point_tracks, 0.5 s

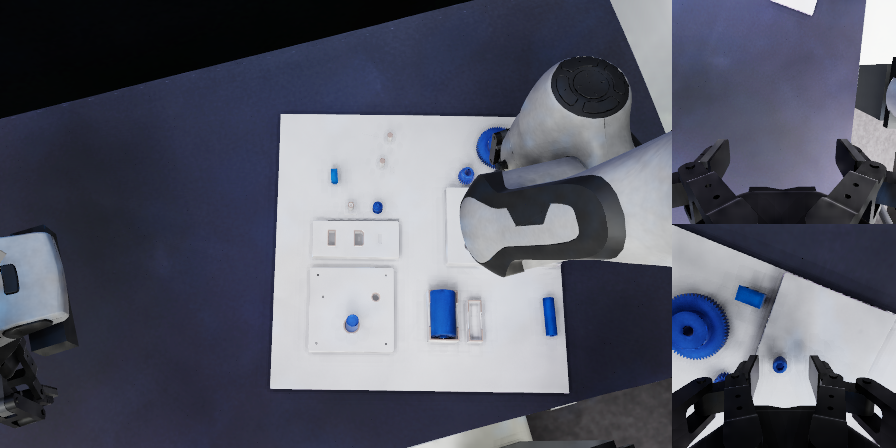R 227 -32 989, 0 28 96, 33 91 -26, 42. L -273 111 682, 2 30 95, 30 91 -30, 85. Camera 990, 0 -28 -96
0: (531.5, 167.4, 0.874)
1: (499.4, 178.7, 0.997)
2: (517.6, 220.8, 0.981)
10: (-28.2, 322.1, 0.568)
11: (45.9, 402.4, 0.667)
12: (25.4, 291.8, 0.698)

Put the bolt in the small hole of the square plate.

0: (528.8, 166.5, 0.882)
1: (497.1, 178.1, 1.005)
2: (515.1, 219.9, 0.989)
